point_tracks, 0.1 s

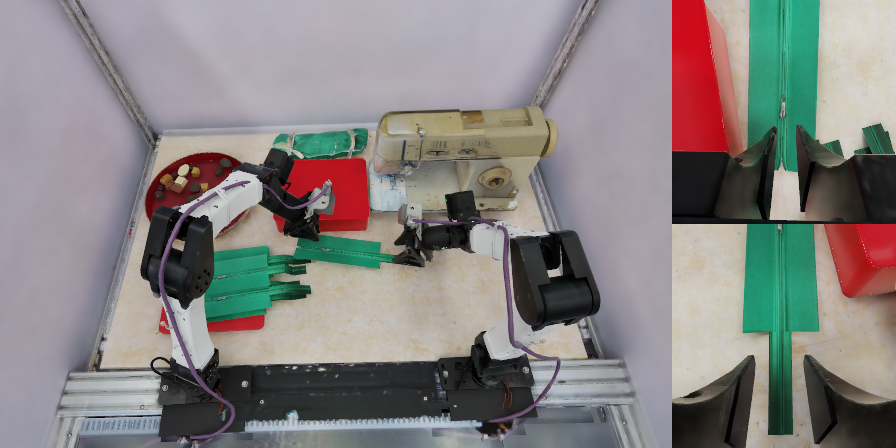R 152 66 1005, -87 14 48, 14 -85 51, 42. L -47 23 996, 75 45 49, -14 83 -54, 17. Camera 954, -2 -51 -86
0: (445.9, 245.0, 0.948)
1: (396.6, 261.8, 0.989)
2: (398.3, 239.6, 1.021)
10: (276.6, 210.8, 0.937)
11: (315.5, 239.8, 0.986)
12: (318.0, 227.2, 1.006)

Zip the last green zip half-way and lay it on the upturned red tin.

0: (443.4, 245.3, 0.954)
1: (394.6, 261.9, 0.997)
2: (396.6, 240.0, 1.029)
10: (279.5, 214.5, 0.956)
11: (316.5, 243.4, 1.007)
12: (319.2, 230.8, 1.027)
